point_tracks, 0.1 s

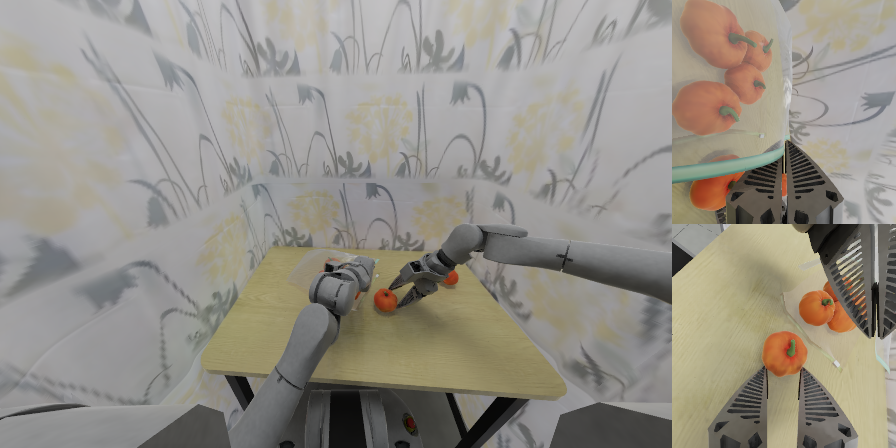R 218 266 684, -39 69 61, -23 -72 66, 56. L 132 152 695, 42 3 91, 15 -99 -4, 3. Base. Camera 593, -1 -89 -46
0: (417.4, 280.5, 0.610)
1: (400.7, 307.7, 0.659)
2: (391.4, 287.2, 0.709)
10: (362.1, 271.7, 0.586)
11: (372.2, 262.1, 0.694)
12: (371.2, 268.2, 0.695)
base: (0.000, 0.000, 0.000)

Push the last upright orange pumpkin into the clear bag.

0: (413.8, 282.2, 0.606)
1: (395.3, 308.5, 0.656)
2: (389.0, 287.7, 0.708)
10: (362.1, 271.7, 0.586)
11: (372.1, 262.5, 0.694)
12: (371.2, 267.8, 0.695)
